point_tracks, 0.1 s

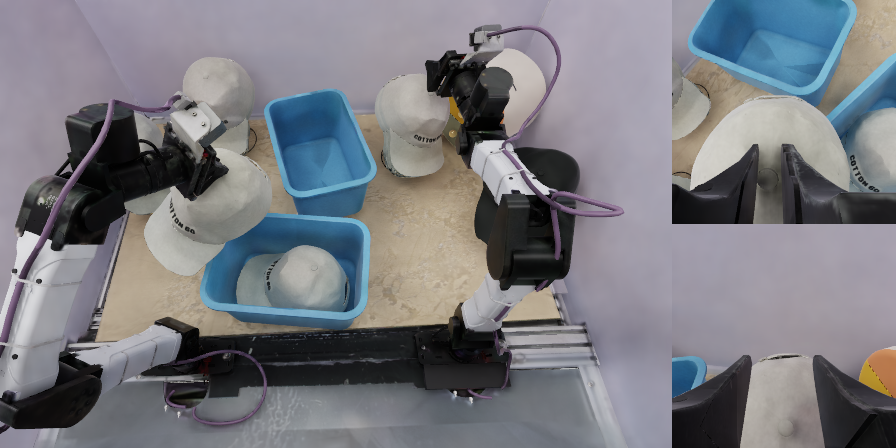R 228 -354 819, -24 -90 36, 96 -17 23, 46. L -198 -101 639, 59 -38 71, 66 74 -16, 16. Camera 893, -1 -50 -87
0: (460.2, 105.4, 0.776)
1: (426.9, 63.0, 0.811)
2: (453.8, 61.0, 0.827)
10: (153.9, 186.0, 0.553)
11: (226.3, 172.1, 0.636)
12: (213.5, 157.2, 0.641)

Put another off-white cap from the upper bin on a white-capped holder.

0: (460.1, 105.4, 0.776)
1: (426.9, 63.0, 0.811)
2: (453.8, 61.0, 0.827)
10: (142.4, 180.5, 0.557)
11: (205.5, 153.0, 0.642)
12: (196.4, 145.7, 0.643)
